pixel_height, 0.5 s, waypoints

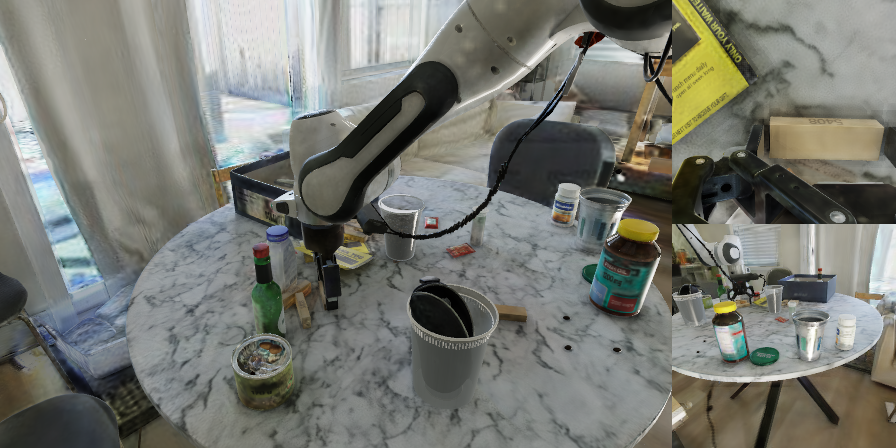R -30 492 674, 3 100 0, 20 -1 -98, 88. Camera 499, -1 45 89, 100 3 0

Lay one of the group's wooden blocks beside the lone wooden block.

R326295006500501503499
